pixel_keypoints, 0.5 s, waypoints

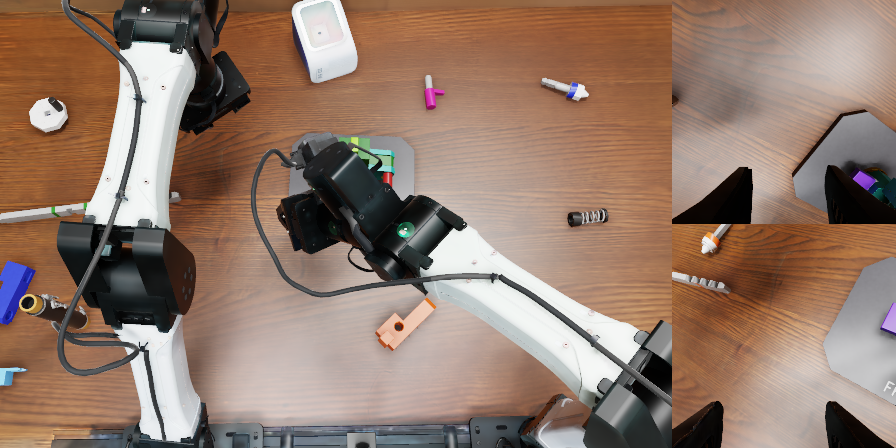R -48 -21 768, -52 -13 84, 82 -33 46, 51. L -165 -158 811, 2 17 99, 83 -55 7, 37. Camera 896, 0 -31 -95

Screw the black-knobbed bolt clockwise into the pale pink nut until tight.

R489517553432499559478459539 L297301553343336545319376542
